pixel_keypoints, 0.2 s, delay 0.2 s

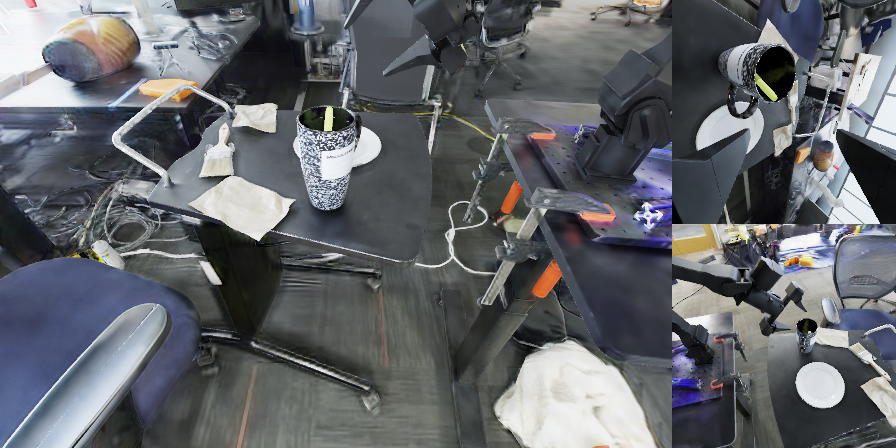R 49 -241 441, -72 40 56, -69 -49 -53, 79. Camera 376, 1 -72 -69

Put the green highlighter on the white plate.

R584131481548283503489214532
